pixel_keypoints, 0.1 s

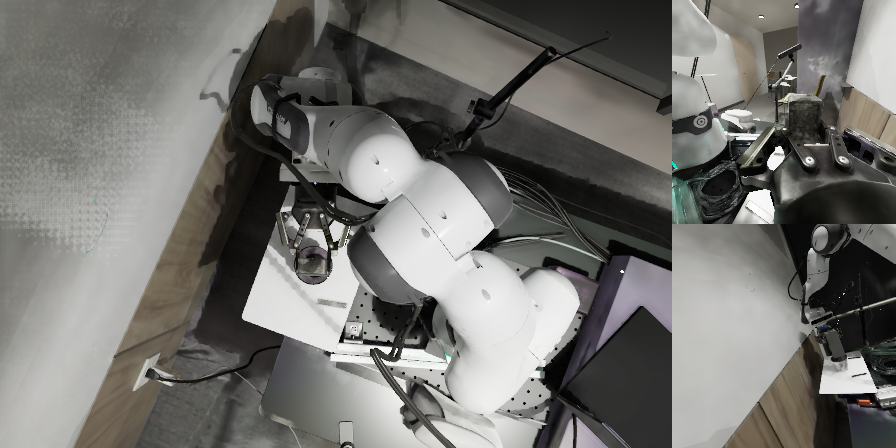R -41 74 1331, -3 100 2, -100 -3 0, 50. Camera 1545, 0 -5 -100

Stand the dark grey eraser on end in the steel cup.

R480463518486561518470560518
